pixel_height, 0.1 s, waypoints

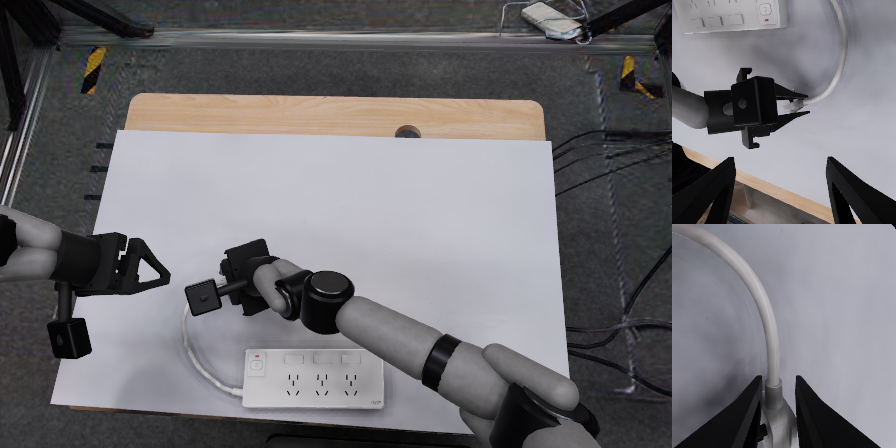R -223 853 243, -65 73 19, -25 -44 86, 21. L -285 683 197, 47 88 3, -88 46 10, 57. Camera 894, -5 93 36, 100 6 0

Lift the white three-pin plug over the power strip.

R227280041499499501479 L147277213500500501502
